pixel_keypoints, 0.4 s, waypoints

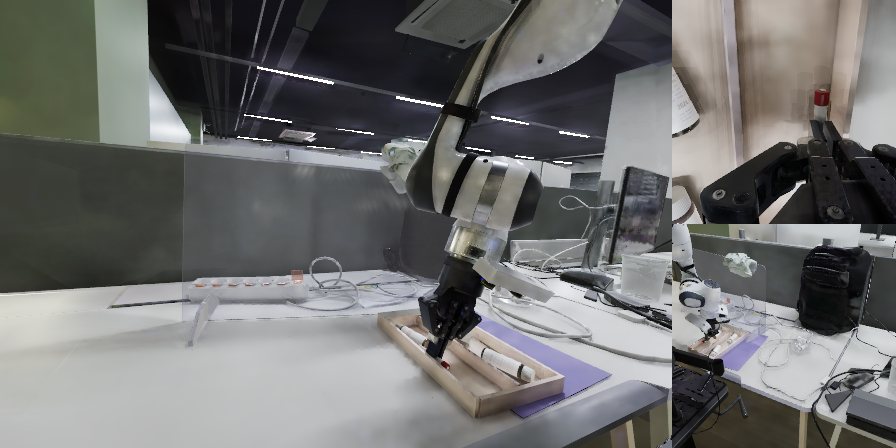R 176 221 485, -34 94 1, -88 -32 -35, 7. Camera 290, 5 -99 -10

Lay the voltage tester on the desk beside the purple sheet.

R598547444582651443572648448
